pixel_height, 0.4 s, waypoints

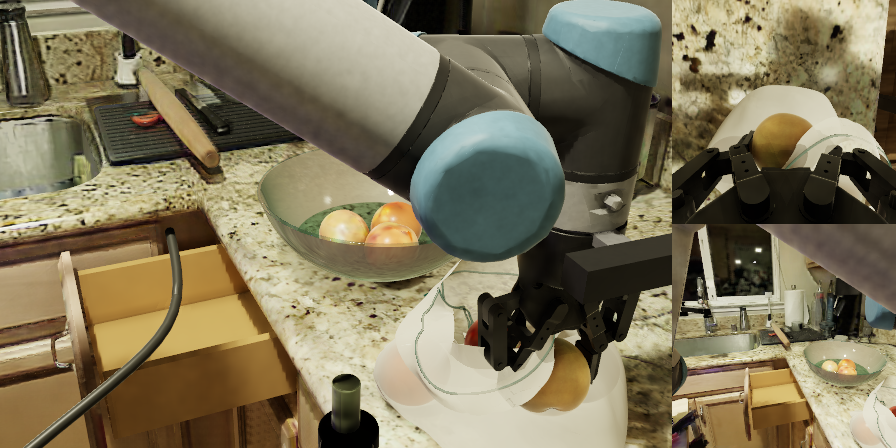R 176 413 520, -1 100 0, -94 -1 -34, 59. Camera 488, 0 46 89, 100 0 0

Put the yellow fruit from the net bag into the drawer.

R440261167500500500473
